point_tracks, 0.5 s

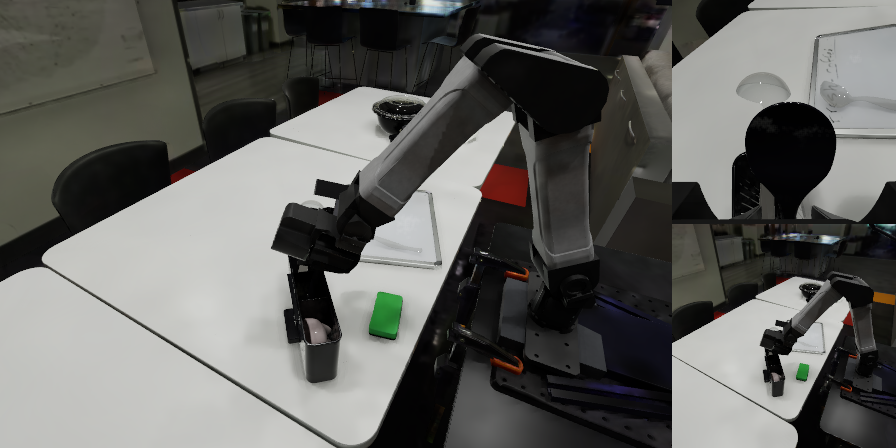R -31 66 688, -15 -10 98, 97 19 17, 42. Camera 591, 1 -81 -58
0: (328.1, 272.4, 0.570)
1: (304.3, 255.4, 0.683)
2: (335.7, 260.8, 0.693)

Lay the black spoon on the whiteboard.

0: (328.3, 272.1, 0.571)
1: (304.7, 254.5, 0.684)
2: (336.1, 260.0, 0.694)
